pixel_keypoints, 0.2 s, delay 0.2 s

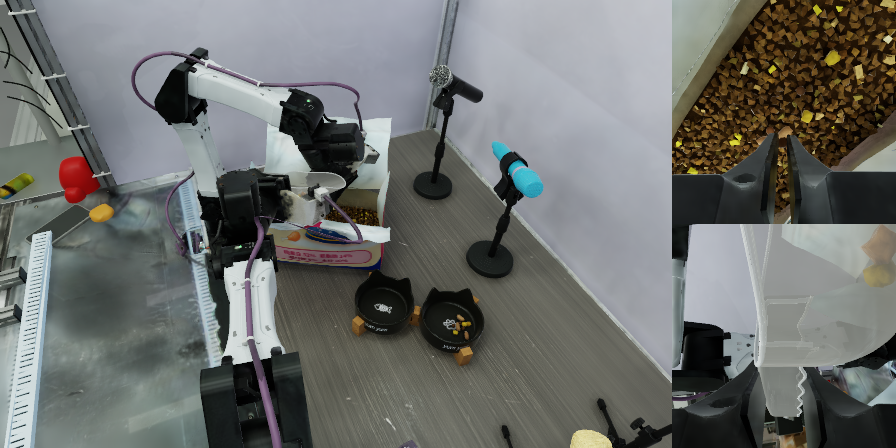R -147 -81 820, 15 -57 81, 12 82 56, 26. L -14 -43 1010, 31 47 82, 55 62 -56, 5. Camera 843, 0 -70 -72

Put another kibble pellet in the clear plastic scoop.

R400488500420427509423441491 L474425497496474498492467495
